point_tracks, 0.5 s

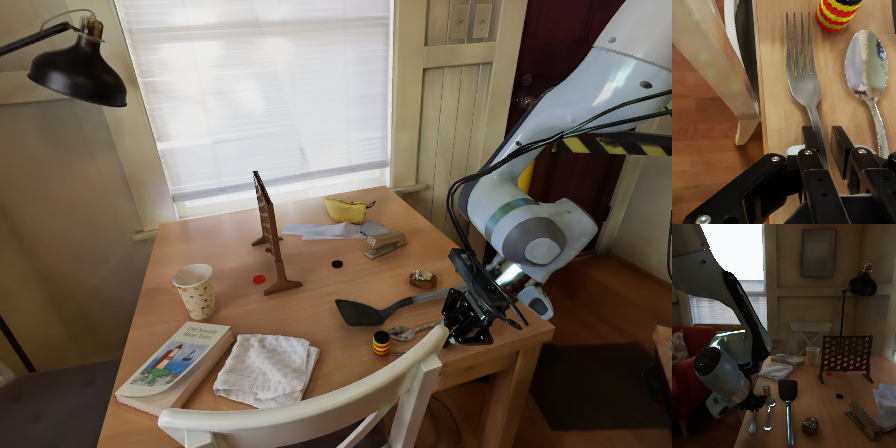R 218 233 728, -55 74 40, -22 -59 78, 18. Camera 584, -6 -88 -47
0: (485.3, 300.2, 0.680)
1: (447.5, 346.4, 0.714)
2: (439.1, 331.0, 0.743)

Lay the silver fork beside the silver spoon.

0: (487.4, 291.7, 0.670)
1: (450.1, 340.5, 0.702)
2: (440.0, 322.5, 0.736)
